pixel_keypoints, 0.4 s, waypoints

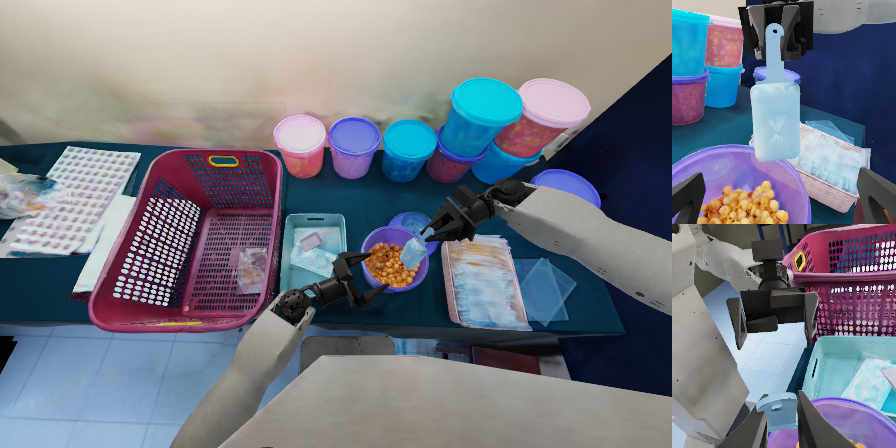R 222 27 576, -89 45 2, -34 -71 61, 17. L 99 116 592, 92 -35 17, 39 74 -55, 89. Base. Head 0 63. Camera 893, 0 -44 -90

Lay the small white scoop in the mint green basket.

R632496512591527497586518480 L496594499550593502531542499
